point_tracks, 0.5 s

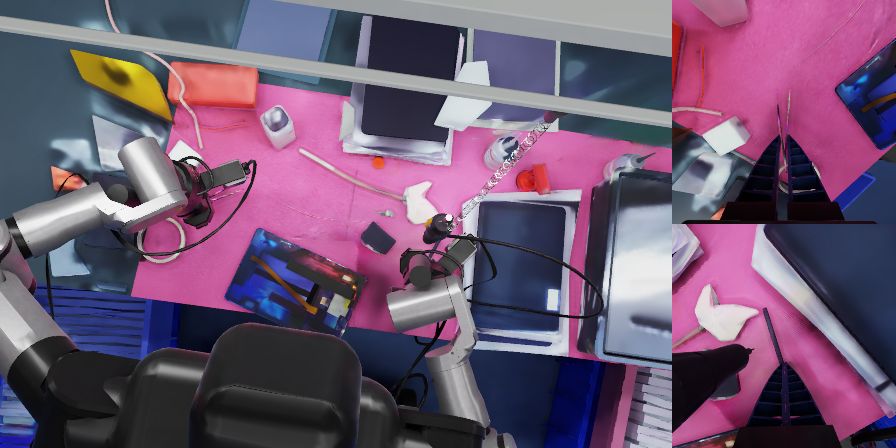R 179 85 1403, 13 -16 98, 70 72 2, 0. L -253 -47 1378, 12 8 99, 42 90 -12, 9. Camera 1417, 0 -14 -99
0: (426.2, 281.7, 1.285)
1: (423.2, 263.5, 1.402)
2: (430.2, 270.7, 1.403)
10: (185.2, 192.6, 1.259)
11: (208.4, 206.6, 1.376)
12: (202.4, 193.4, 1.380)

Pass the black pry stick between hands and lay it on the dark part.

0: (425.4, 282.0, 1.286)
1: (422.2, 264.0, 1.403)
2: (429.2, 271.3, 1.404)
10: (168.3, 195.8, 1.258)
11: (192.3, 206.3, 1.376)
12: (186.9, 197.7, 1.378)
